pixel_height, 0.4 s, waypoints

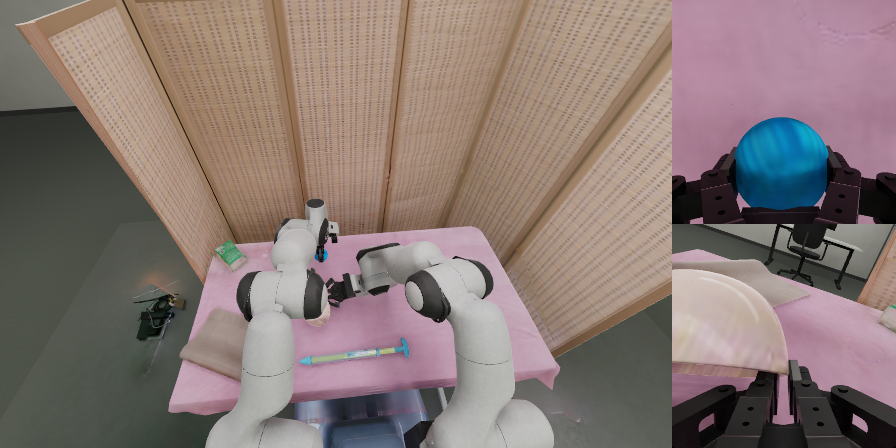R -104 1046 555, -96 26 -13, -21 -28 94, 7. L -103 1031 765, -1 100 0, 9 0 -100, 51. Camera 1115, -2 73 68, 100 3 0

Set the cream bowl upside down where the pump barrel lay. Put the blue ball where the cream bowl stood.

R318297052496506500493 L321255084500500500460
